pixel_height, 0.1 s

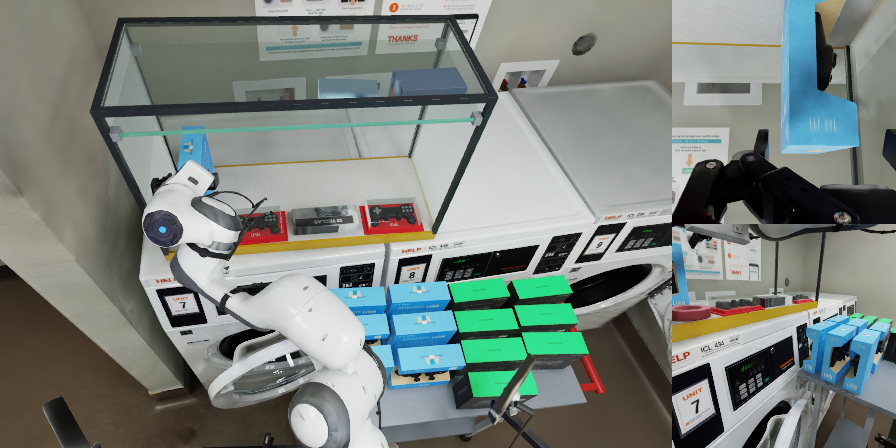R -313 806 710, -15 52 84, -98 1 -18, 85. Camera 1028, 5 81 58, 100 -7 0

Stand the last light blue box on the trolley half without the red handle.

R189173217501500502499
